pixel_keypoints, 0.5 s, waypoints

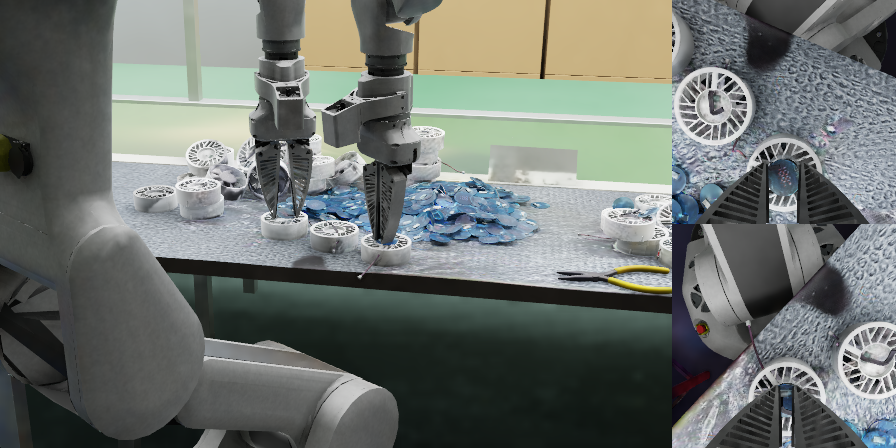R 70 12 1347, 1 93 36, -52 -30 80, 10. L -81 -26 1445, 0 94 33, -98 6 -17, 28. Camera 515, 0 -94 -34

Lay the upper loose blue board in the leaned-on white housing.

R548395500553515502542507499 L447366501435477502462474501
